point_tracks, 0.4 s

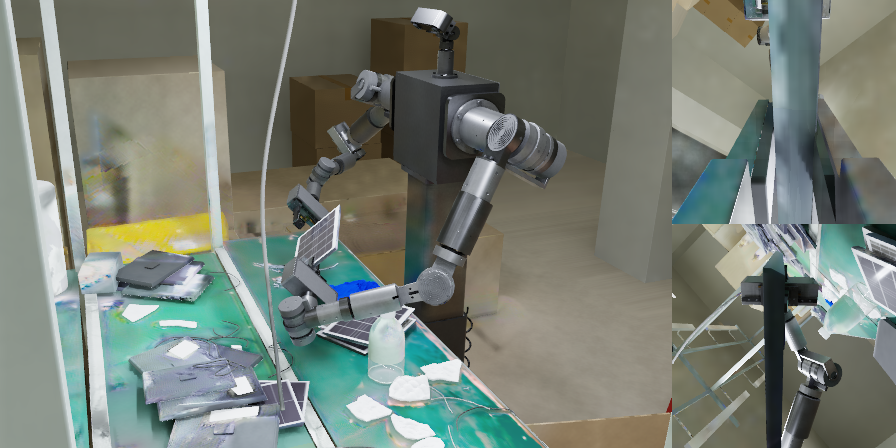R -88 12 2135, -6 49 -87, 68 66 33, 80. L -58 104 1885, 6 -49 87, -69 -65 -32, 11. Camera 944, 0 -94 -34
0: (309.9, 209.0, 2.239)
1: (294.5, 217.1, 2.119)
2: (317.9, 239.1, 2.151)
10: (310.0, 289.9, 1.781)
11: (309.9, 260.0, 1.880)
12: (318.1, 267.4, 1.890)

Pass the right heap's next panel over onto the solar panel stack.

10: (315.2, 295.3, 1.779)
11: (321.3, 270.0, 1.885)
12: (325.4, 276.0, 1.890)
